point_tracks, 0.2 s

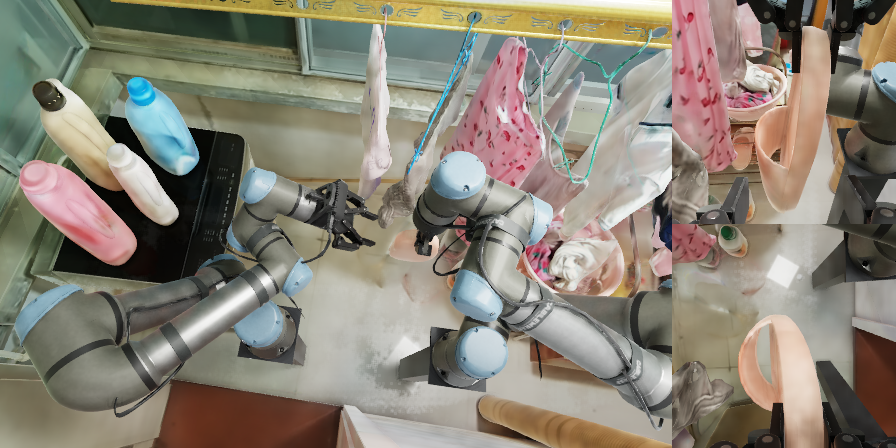R 191 32 934, 0 37 93, -19 91 -37, 25. L 87 15 983, 84 32 44, -14 91 -39, 63. Camera 2103, 0 -37 -93
0: (431.5, 217.6, 0.823)
1: (421.5, 229.1, 0.943)
2: (419.3, 247.5, 0.926)
10: (329.8, 214.0, 0.930)
11: (370.6, 246.9, 0.967)
12: (374.3, 214.7, 0.999)

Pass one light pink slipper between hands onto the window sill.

0: (431.5, 217.5, 0.823)
1: (420.9, 234.0, 0.938)
2: (419.9, 242.3, 0.931)
10: (336.1, 218.9, 0.934)
11: (376.1, 252.7, 0.968)
12: (381.4, 220.3, 0.998)
